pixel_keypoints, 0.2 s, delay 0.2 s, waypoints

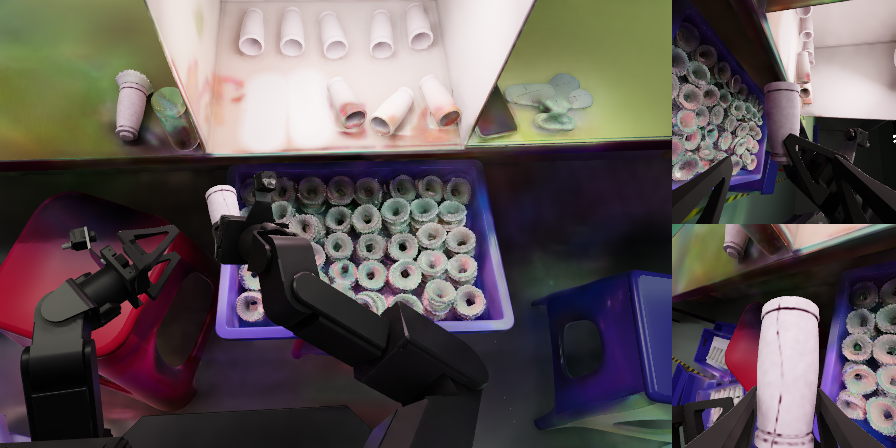R -170 10 760, -60 -21 77, 78 6 62, 43. L -253 34 725, 65 -54 54, 25 -53 -81, 79. Camera 750, 3 -42 -91

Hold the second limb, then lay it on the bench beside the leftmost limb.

R419561493376531508387532474 L264608503334510504336560507
